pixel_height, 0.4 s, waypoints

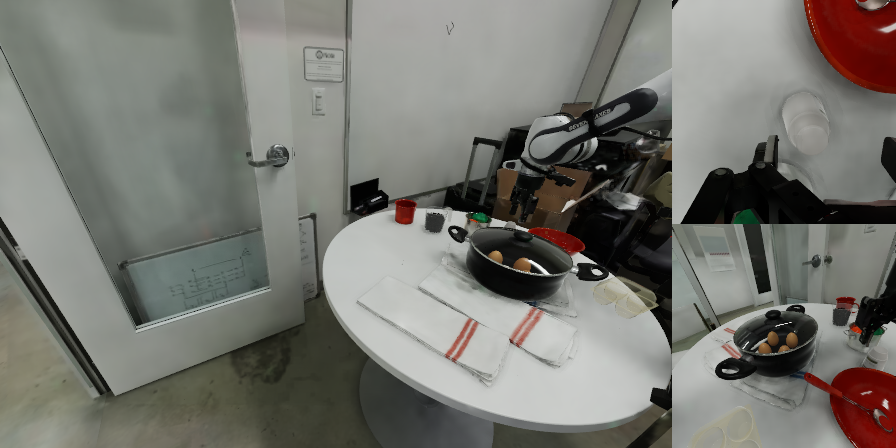R 652 420 861, 0 100 -4, -18 -4 -98, 72. Camera 516, 0 46 89, 100 -1 0

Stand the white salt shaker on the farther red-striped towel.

R512224064504498500501
